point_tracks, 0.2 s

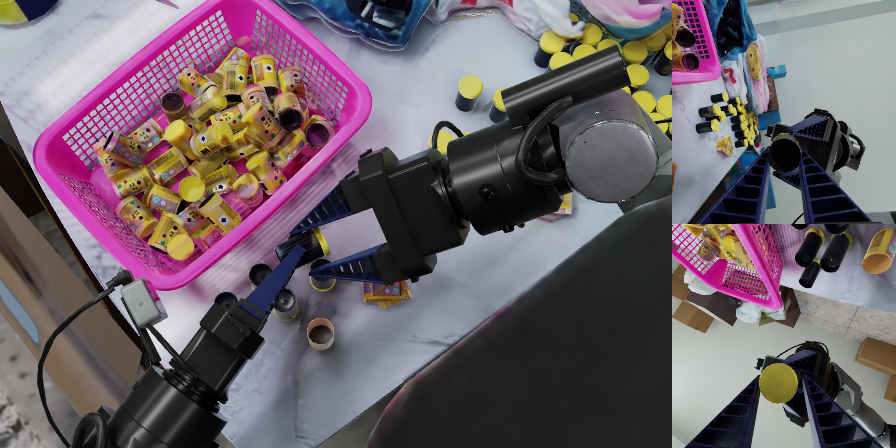R -25 24 716, -85 30 44, 41 90 18, 42. L -40 31 716, 55 -81 19, 8 -18 -98, 28. Camera 899, 0 -33 -94
0: (422.7, 211.2, 0.663)
1: (296.6, 220.2, 0.711)
2: (323.5, 278.0, 0.722)
10: (221.6, 362.6, 0.693)
11: (294.6, 252.7, 0.692)
12: (293.5, 259.6, 0.739)

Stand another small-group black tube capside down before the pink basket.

0: (432.4, 205.0, 0.665)
1: (305.7, 213.1, 0.712)
2: (332.6, 272.1, 0.723)
10: (217.7, 365.2, 0.692)
11: (290.9, 256.0, 0.696)
12: (290.3, 261.4, 0.734)
